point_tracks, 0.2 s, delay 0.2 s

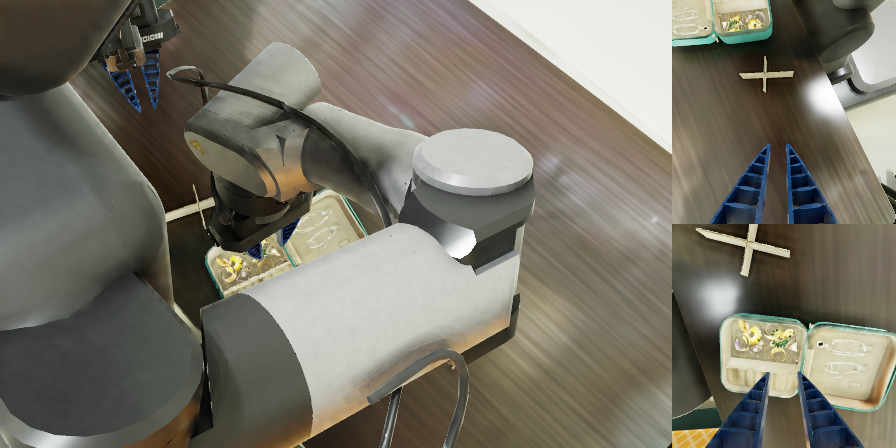R -78 28 986, -3 45 89, 81 -51 28, 26. L -240 -156 1035, 16 82 55, -95 28 -15, 15. Camera 955, 0 -45 -89
0: (265.5, 199.5, 0.879)
1: (254.0, 257.3, 0.979)
2: (286.5, 237.2, 0.992)
10: (115.5, 7.3, 0.969)
11: (130.8, 103.1, 1.032)
12: (158.3, 95.9, 1.038)

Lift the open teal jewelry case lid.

0: (293.4, 197.9, 0.879)
1: (278.1, 257.1, 0.977)
2: (299.9, 233.7, 0.994)
10: (115.5, 7.3, 0.969)
11: (130.5, 103.3, 1.032)
12: (158.6, 95.9, 1.038)
